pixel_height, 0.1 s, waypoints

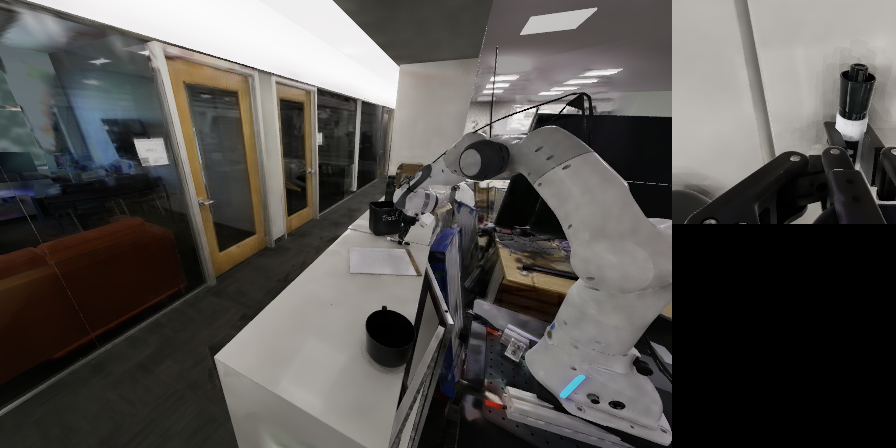R 350 553 1069, -15 99 9, -54 0 -84, 16. Camera 567, 1 40 92, 100 -2 0

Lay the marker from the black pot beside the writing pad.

R401241016500500500484
